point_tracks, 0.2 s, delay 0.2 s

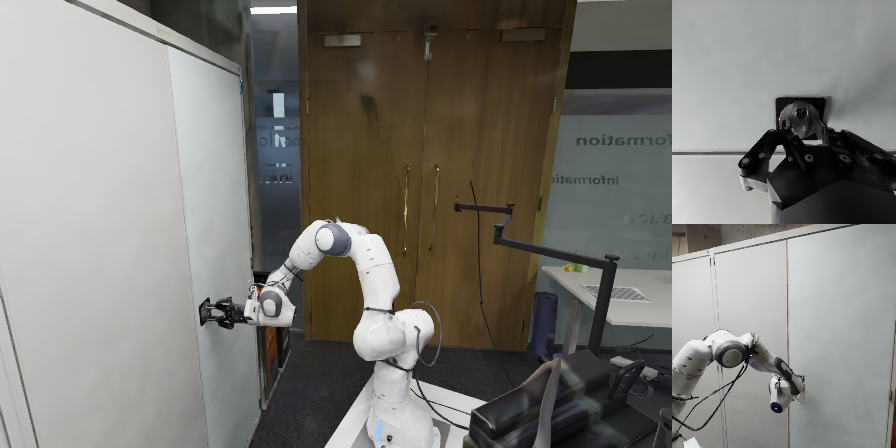R -499 349 1403, -99 -2 10, 0 97 24, 44. Camera 915, 0 -97 -24
0: (239.0, 313.7, 1.391)
1: (208.9, 304.9, 1.396)
2: (210.3, 319.6, 1.411)

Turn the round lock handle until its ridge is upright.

0: (238.7, 313.3, 1.391)
1: (208.7, 305.3, 1.396)
2: (210.0, 318.3, 1.410)
